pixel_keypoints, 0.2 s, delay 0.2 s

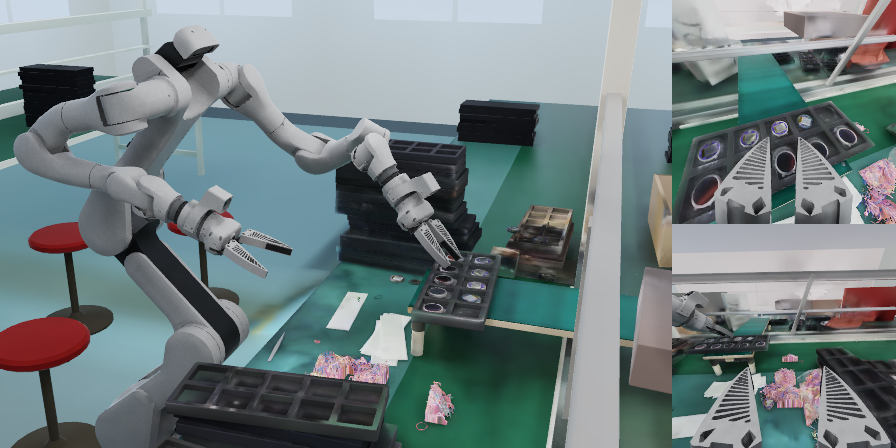R -133 83 1610, 88 44 -19, -35 33 -88, 119. L 279 83 1785, 57 80 -19, -61 26 -75, 45. Camera 903, 0 -94 -34

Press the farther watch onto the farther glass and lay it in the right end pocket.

L573482533597543537607532534
